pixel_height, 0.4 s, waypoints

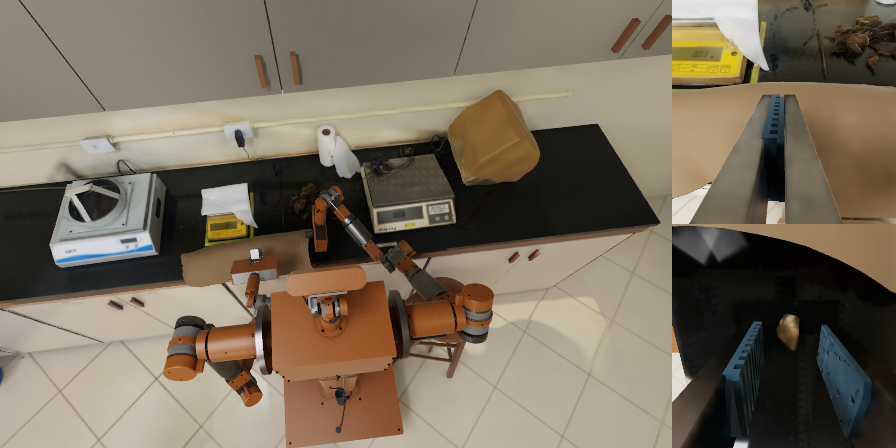R -105 1331 649, -10 100 -1, -11 0 99, 29. L -320 1229 556, -12 57 81, 99 1 14, 0. Camera 1369, -2 88 48, 100 2 0

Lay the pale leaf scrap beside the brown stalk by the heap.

R319245015500500499499 L259253141500500500500
